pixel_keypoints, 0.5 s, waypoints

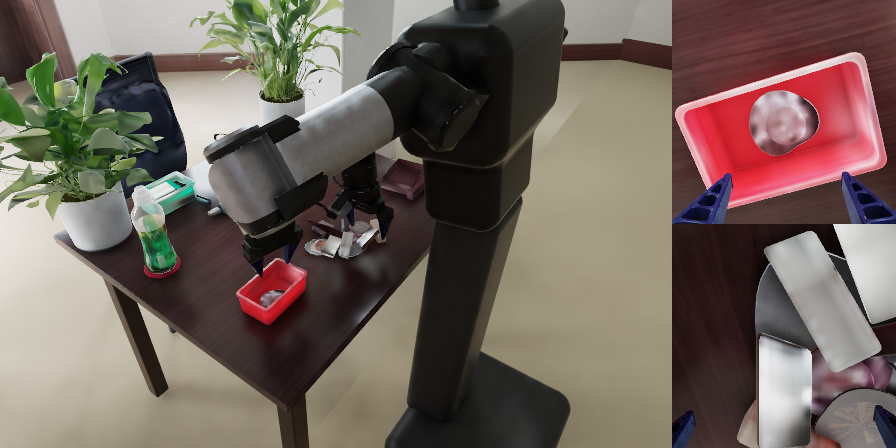R 81 15 1276, 11 83 54, -71 -32 63, 103. L -136 92 1069, -11 69 71, 77 -39 50, 66. Camera 843, 0 -79 -62

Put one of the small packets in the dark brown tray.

R527451502543519512520504492 L439507500453551498422575502
